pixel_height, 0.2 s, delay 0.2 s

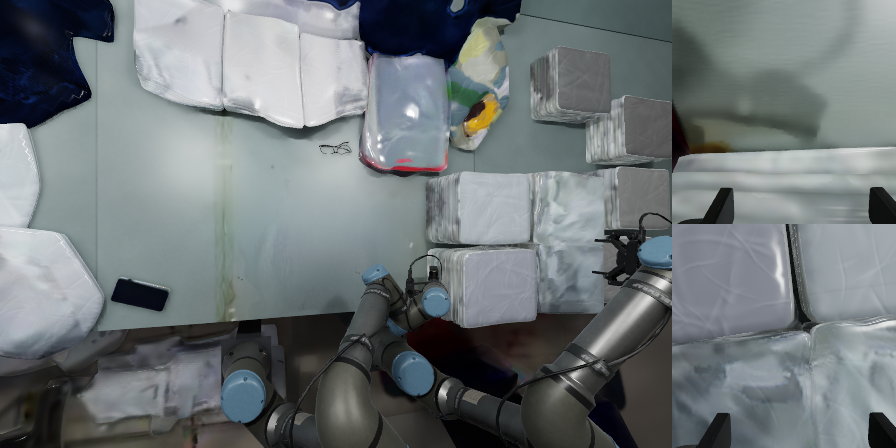R 949 693 -85, 0 100 0, 12 0 99, 87. L 614 1022 -213, 47 88 -1, 2 0 100, 88. Camera 1081, 23 97 1, 97 -23 0

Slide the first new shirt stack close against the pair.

R595256387500500500501 L421286064500500500500
